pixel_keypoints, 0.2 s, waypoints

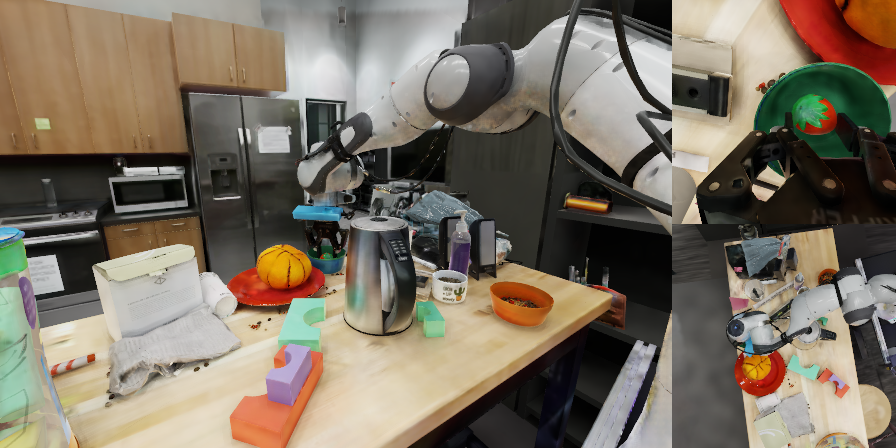R -27 102 918, 2 97 25, -94 -7 35, 49. Camera 370, -2 -97 -25

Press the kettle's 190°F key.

R489469486503528484479524488
